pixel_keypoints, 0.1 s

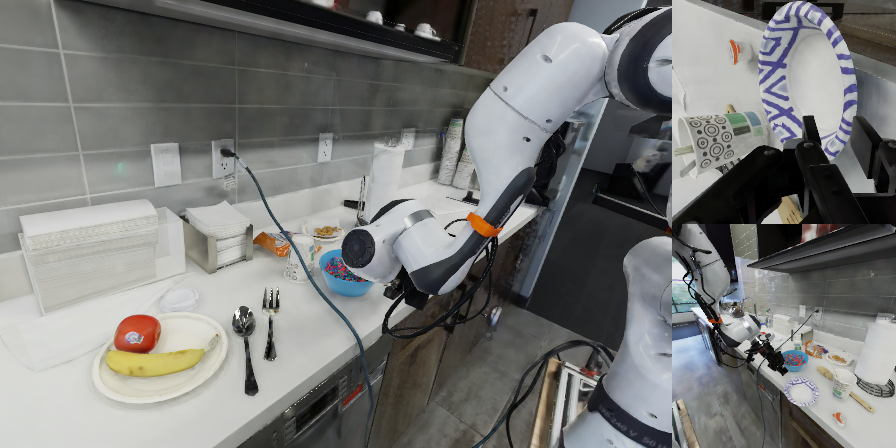R 185 135 884, 44 27 86, -40 91 -8, 27. Camera 535, 11 -91 -40

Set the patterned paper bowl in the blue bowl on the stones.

R562570529575579525569598522
